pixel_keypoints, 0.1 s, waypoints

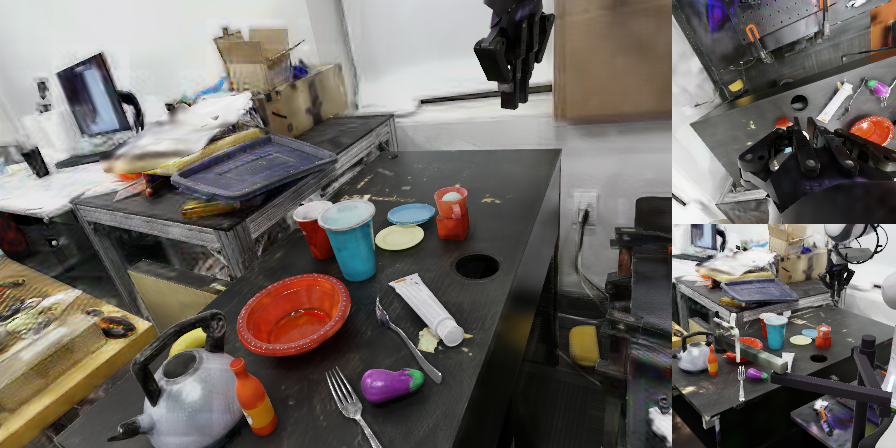R 231 -166 547, 21 81 55, -75 49 -44, 18. Camera 441, -22 -86 -46

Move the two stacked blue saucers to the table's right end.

R661185617665318595646330595
